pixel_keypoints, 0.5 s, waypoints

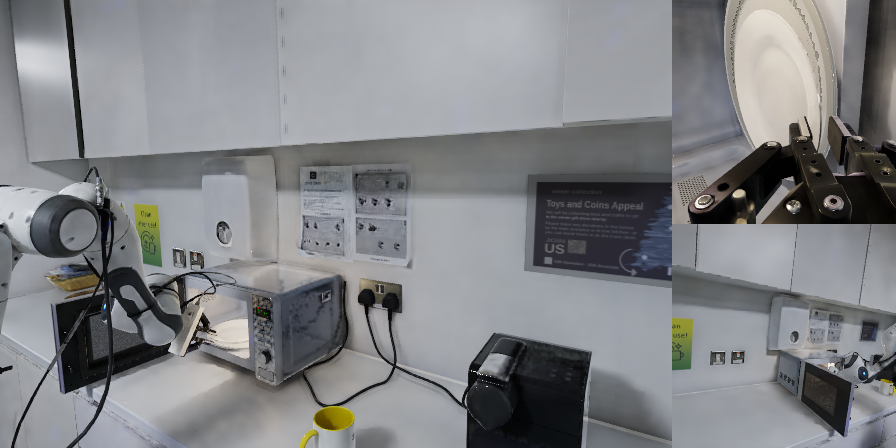R -378 343 1249, 52 42 75, -32 90 -29, 21. Camera 579, -2 -99 -13

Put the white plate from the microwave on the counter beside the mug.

R353653520386660517382675519
